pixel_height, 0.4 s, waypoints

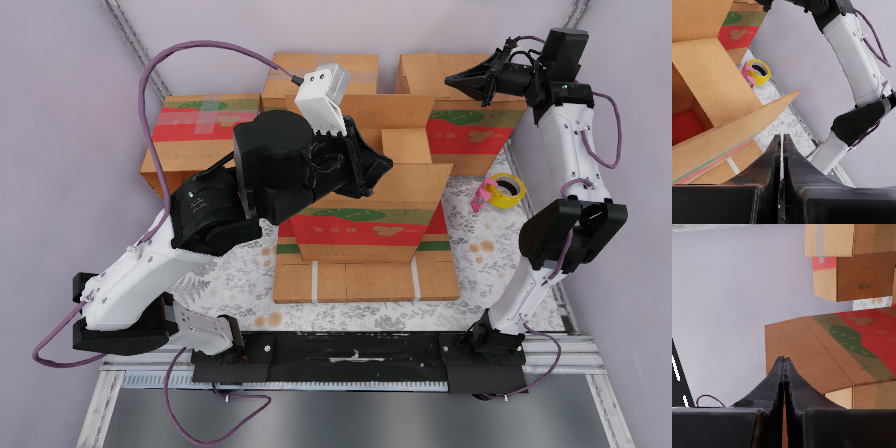R 233 434 588, -85 14 51, 12 99 -8, 0. L 60 353 303, 72 16 68, 65 -51 -57, 0. Camera 855, -2 87 49, 100 2 0

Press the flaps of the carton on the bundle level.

R422084415499495500500 L417194437517504518500
